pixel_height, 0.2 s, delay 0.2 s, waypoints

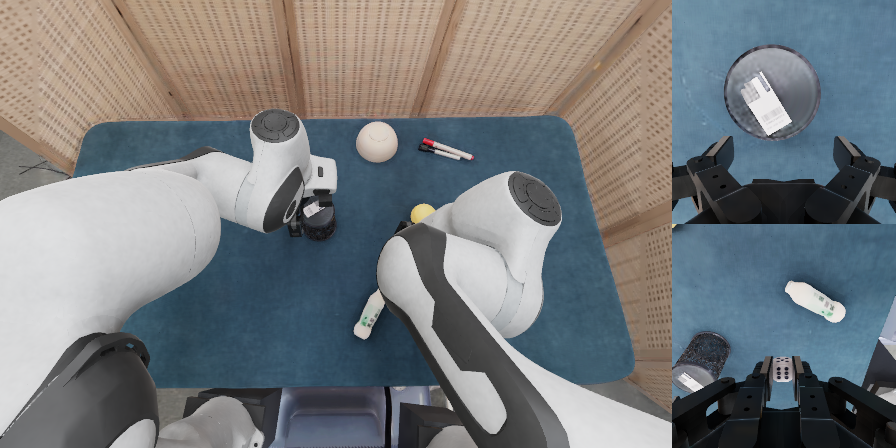R 96 658 154, -34 94 -1, 2 0 -100, 17. L -91 765 307, 0 100 -1, 3 -1 -100, 85. Camera 880, -1 94 34, 100 1 0

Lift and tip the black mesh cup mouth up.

R390267222500500499483 L309214086501500499499
